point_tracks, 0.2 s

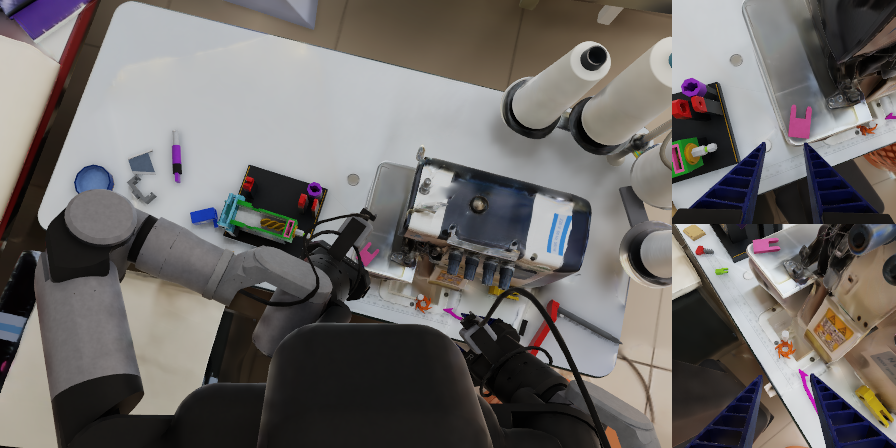R 212 183 1034, -47 -37 80, 74 -67 12, 49. L 26 60 1028, 32 -22 92, 82 56 -15, 40. Camera 1159, 0 -18 -98
0: (501.9, 364.7, 0.938)
1: (441.1, 339.8, 1.030)
2: (468.7, 313.2, 1.038)
10: (327.9, 278.8, 0.917)
11: (364.5, 267.5, 1.023)
12: (336.6, 248.1, 1.032)

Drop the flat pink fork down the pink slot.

0: (501.9, 364.7, 0.938)
1: (440.8, 340.2, 1.030)
2: (469.0, 313.0, 1.038)
10: (329.2, 281.1, 0.917)
11: (366.3, 269.2, 1.023)
12: (339.2, 249.4, 1.031)
